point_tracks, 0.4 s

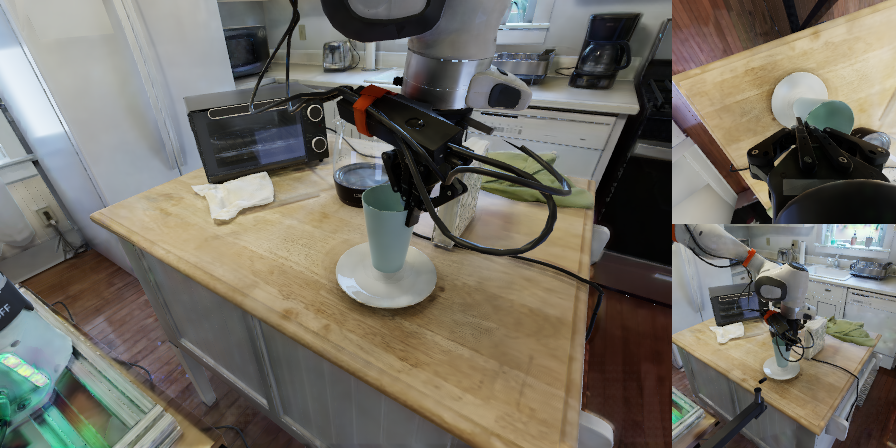R 109 -11 474, -4 78 63, -60 -52 61, 3. Camera 398, -4 -84 -55
0: (428.7, 138.6, 0.399)
1: (416.8, 220.7, 0.467)
2: (404.9, 212.5, 0.481)

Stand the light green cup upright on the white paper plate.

0: (427.4, 146.2, 0.402)
1: (415.2, 226.3, 0.470)
2: (405.1, 219.2, 0.482)
